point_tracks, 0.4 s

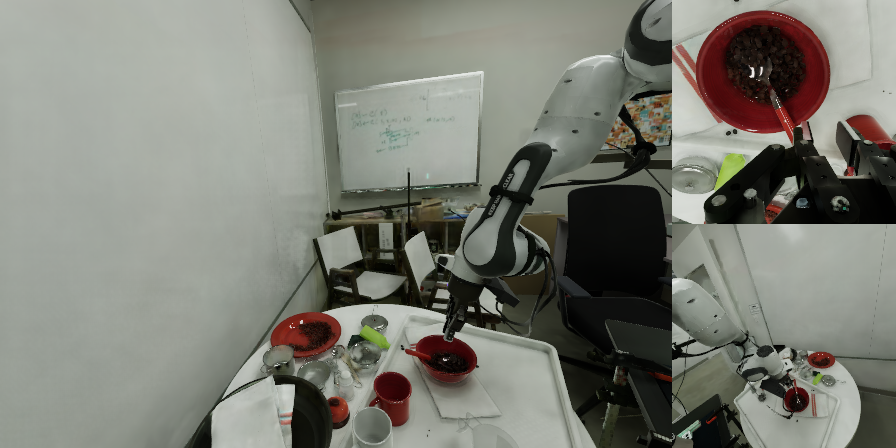R 294 287 703, -21 95 24, -30 17 -94, 24. Camera 632, -8 -97 -24
0: (462.3, 292.5, 0.674)
1: (446.9, 328.4, 0.724)
2: (448.5, 337.8, 0.682)

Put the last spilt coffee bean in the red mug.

0: (485.3, 282.9, 0.689)
1: (463.5, 317.1, 0.740)
2: (469.0, 326.5, 0.697)
